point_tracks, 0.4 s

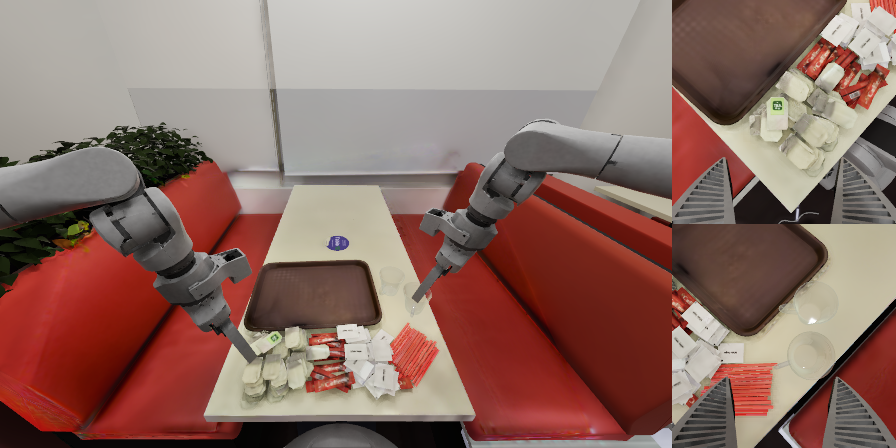R 246 164 660, -19 74 65, 69 -37 62, 113. L -220 252 549, 15 77 62, 70 36 -62, 119. Base. Camera 637, 1 -87 -50
0: (449.8, 255.9, 0.582)
1: (415.7, 299.0, 0.619)
2: (438.8, 273.1, 0.701)
10: (212.9, 306.6, 0.476)
11: (252.7, 358.9, 0.507)
12: (224.1, 318.7, 0.592)
base: (0.000, 0.000, 0.000)

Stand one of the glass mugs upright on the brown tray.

0: (422.2, 247.6, 0.663)
1: (388.5, 277.4, 0.727)
2: (422.6, 264.0, 0.778)
10: (213.0, 306.6, 0.476)
11: (252.8, 358.9, 0.507)
12: (224.1, 318.8, 0.592)
